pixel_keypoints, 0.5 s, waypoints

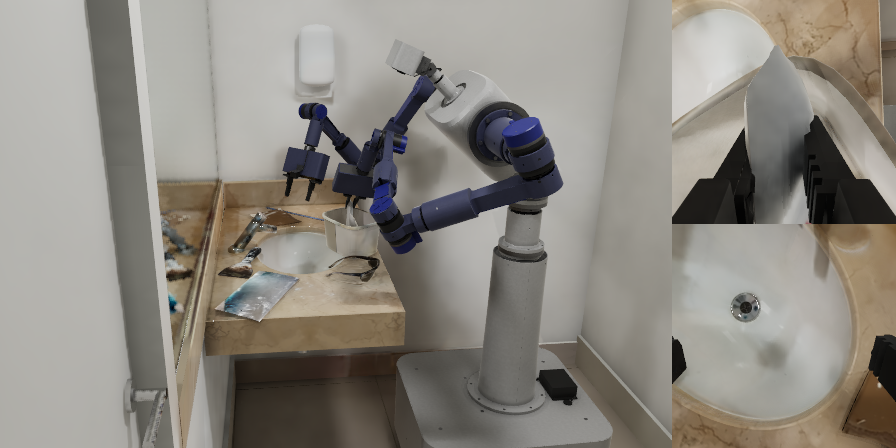R -126 -96 2162, -26 97 0, -80 -21 56, 81. L 46 -61 2088, -24 66 71, 97 15 18, 14. Camera 794, 0 -94 -34

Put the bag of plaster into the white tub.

R471404500475461499449452501 L523431500522474501505469499
